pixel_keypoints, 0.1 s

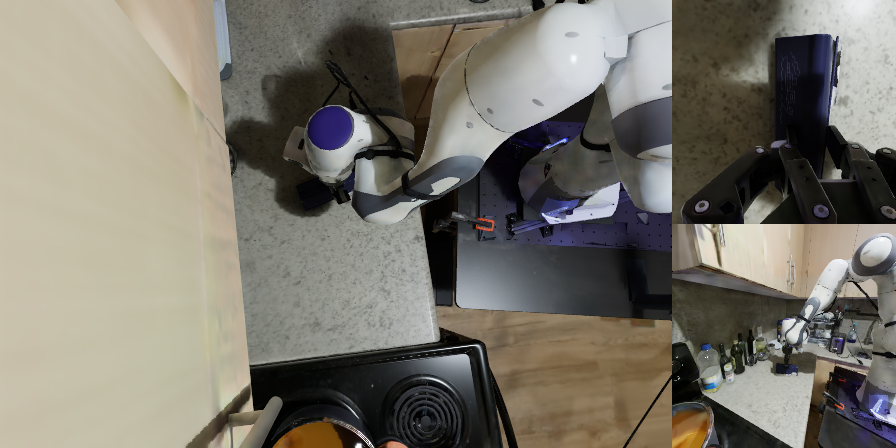R -8 -95 1002, 0 13 99, 39 91 -12, 33. Camera 1036, 0 -15 -99

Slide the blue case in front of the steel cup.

R498388484497407484500420487
